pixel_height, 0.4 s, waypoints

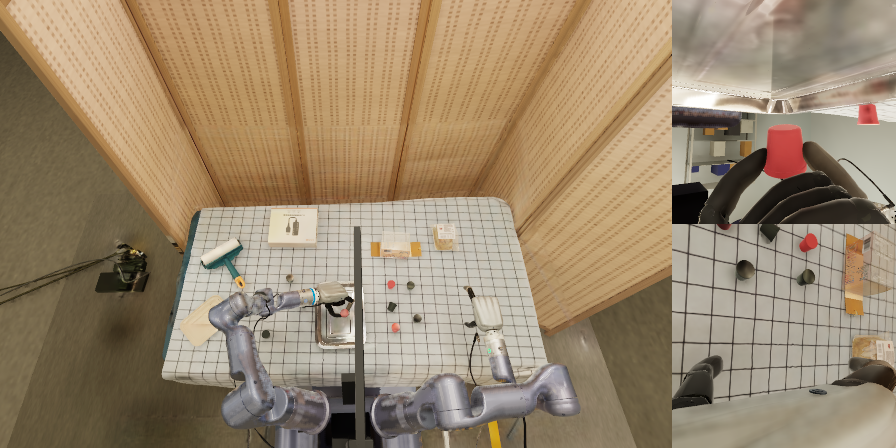R 413 1240 405, -36 83 43, -2 -47 88, 104, tips -7 68 140, -12 157 139, -25 79 102, -36 78 79, -53 79 71. L 3 1356 419, 53 45 -72, 80 1 60, 23, tips 32 94 112, 60 116 132, 54 76 86, 61 79 67, 72 81 52. Camera 1416, -2 86 51, 100 2 0

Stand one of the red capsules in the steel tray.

L348310055491488491484t500500500
